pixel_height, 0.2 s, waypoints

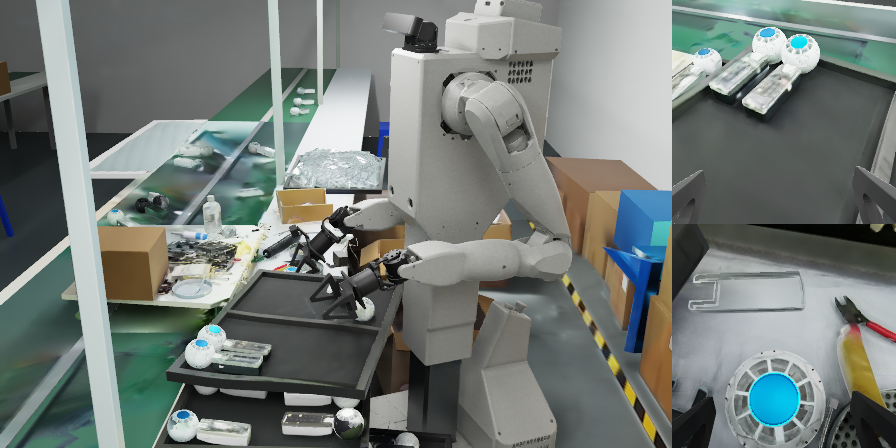R -123 853 1934, -70 71 -12, -17 0 99, 84. L -36 744 1472, -88 36 -31, -32 1 95, 89. Camera 907, 0 34 94, 100 0 0

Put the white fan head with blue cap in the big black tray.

R294275035499499500499
